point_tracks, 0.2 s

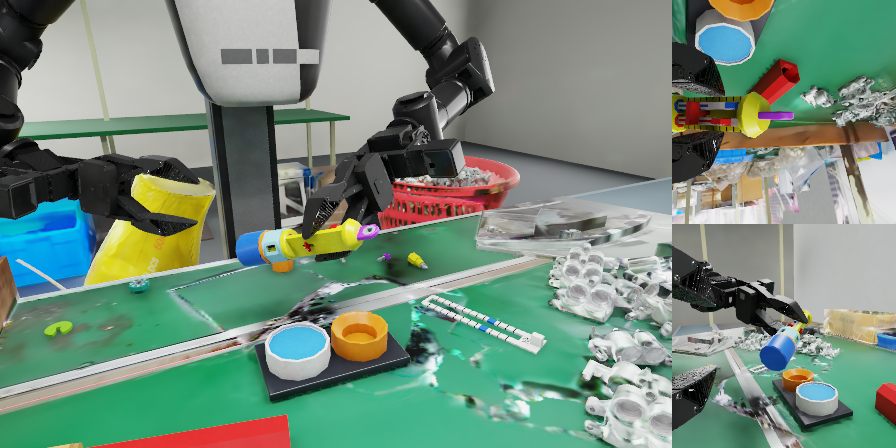R -213 -32 615, 98 19 -3, -17 92 35, 60. L -26 26 519, -49 62 -61, -39 -79 -48, 33. Camera 366, -2 -94 -34
0: (117.2, 187.4, 0.619)
1: (195.4, 177.1, 0.601)
2: (192.8, 227.0, 0.629)
10: (359.2, 190.8, 0.593)
11: (307.1, 228.0, 0.507)
12: (324.1, 259.8, 0.532)

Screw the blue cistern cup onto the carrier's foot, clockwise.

0: (115.1, 191.5, 0.618)
1: (197.2, 177.6, 0.616)
2: (193.0, 228.9, 0.634)
10: (360.2, 183.7, 0.594)
11: (316.0, 228.7, 0.510)
12: (331.4, 249.8, 0.526)
